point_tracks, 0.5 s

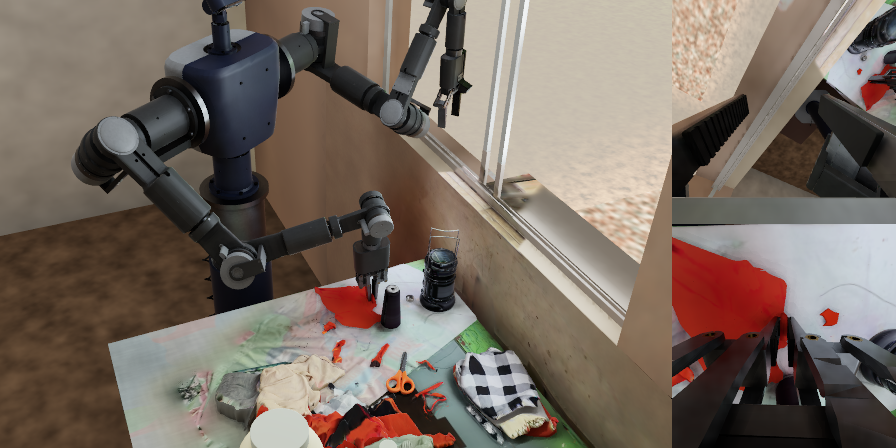R 93 183 1985, 3 70 71, 95 -24 19, 8. L 306 -280 2067, 1 83 56, -54 47 -69, 74. Camera 1297, 0 -83 -56
0: (371.6, 263.7, 1.899)
1: (366.5, 295.5, 1.982)
2: (376.7, 292.7, 1.987)
10: (451.7, 79.8, 2.000)
11: (440.7, 127.8, 2.034)
12: (455.9, 114.7, 2.099)

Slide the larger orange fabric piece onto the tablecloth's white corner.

0: (371.3, 260.1, 1.888)
1: (367.7, 291.9, 1.972)
2: (375.0, 289.9, 1.975)
10: (451.4, 80.6, 2.001)
11: (440.3, 128.5, 2.035)
12: (455.5, 115.4, 2.100)
